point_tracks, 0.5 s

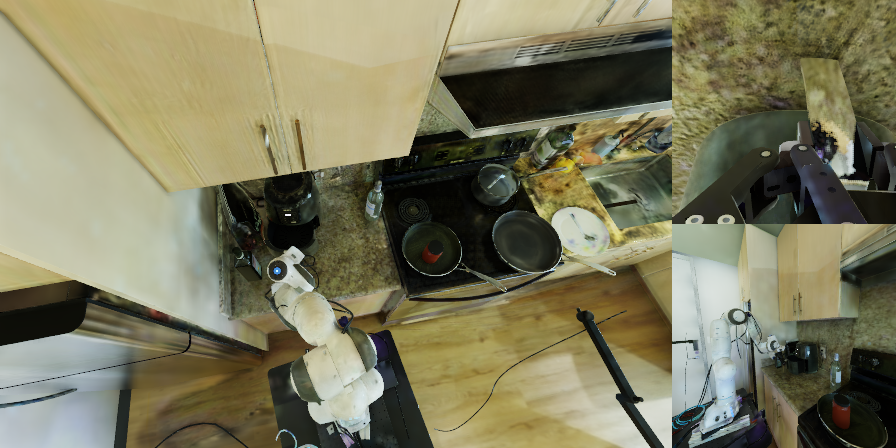R -205 184 1390, -2 9 100, -100 6 -3, 33. Camera 1446, 0 -44 -90
0: (286.4, 266.4, 1.271)
1: (296.0, 264.9, 1.391)
2: (284.2, 265.6, 1.390)

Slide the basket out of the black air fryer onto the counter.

0: (298.2, 285.4, 1.224)
1: (303.6, 282.1, 1.344)
2: (298.9, 282.3, 1.343)
